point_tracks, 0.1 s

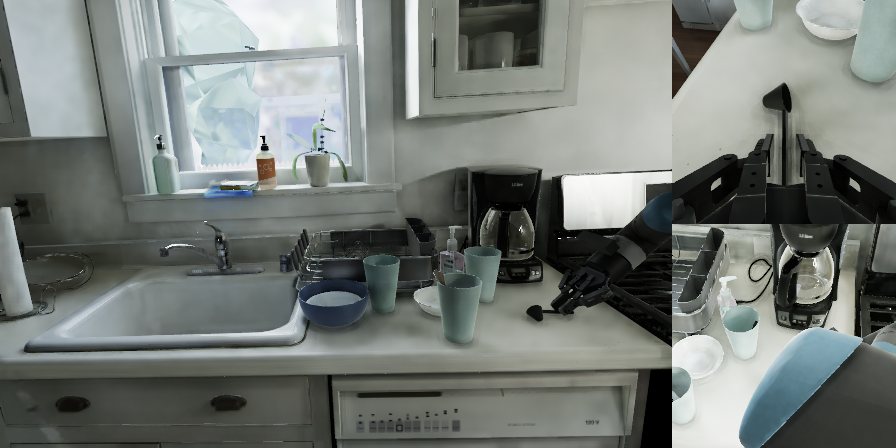R 519 184 908, -73 68 7, -10 -21 97, 21. Camera 426, -5 -98 -22
0: (604.3, 269.1, 0.900)
1: (569.6, 308.4, 0.888)
2: (557.8, 301.1, 0.928)

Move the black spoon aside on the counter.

0: (603.8, 269.7, 0.899)
1: (566.0, 307.1, 0.897)
2: (560.3, 303.5, 0.917)
